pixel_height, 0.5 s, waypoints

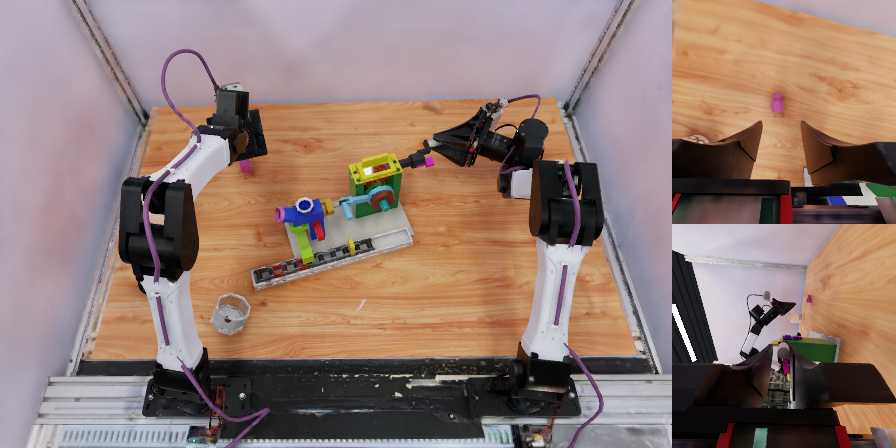R 193 806 690, -89 -4 45, -1 100 6, 25. L -248 848 712, -14 70 70, 98 -2 21, 60. Camera 955, -3 86 51, 100 4 0

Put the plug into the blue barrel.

R439140149500500500499 L243157068501495503501
